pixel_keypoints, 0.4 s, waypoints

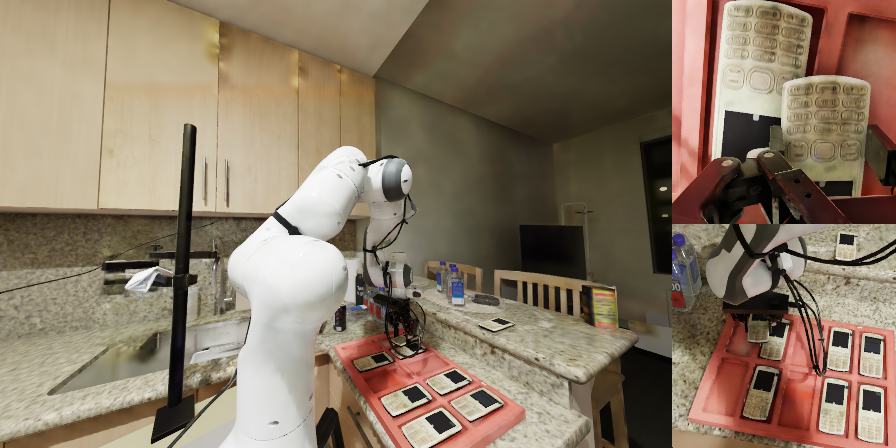R 269 466 763, 1 100 -9, -52 8 85, 55. Camera 467, -1 -100 5

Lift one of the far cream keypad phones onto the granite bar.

R564610495572660504560651487
